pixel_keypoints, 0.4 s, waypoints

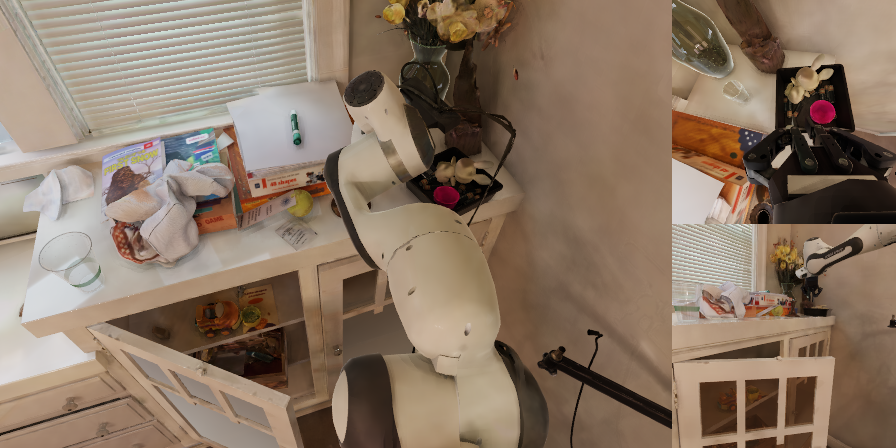R 191 -129 958, 44 23 87, 53 72 -45, 20. Camera 754, -1 -65 -76

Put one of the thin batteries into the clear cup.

R584410574591426568603445567
